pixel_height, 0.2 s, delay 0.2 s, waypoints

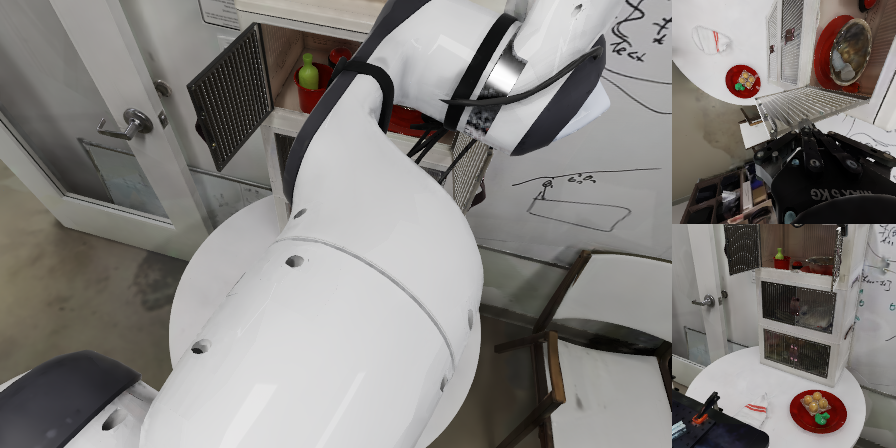R 236 456 458, 15 93 35, 25 -38 89, 0. Camera 1224, 0 84 54, 100 0 0

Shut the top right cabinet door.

R423117765507501494499
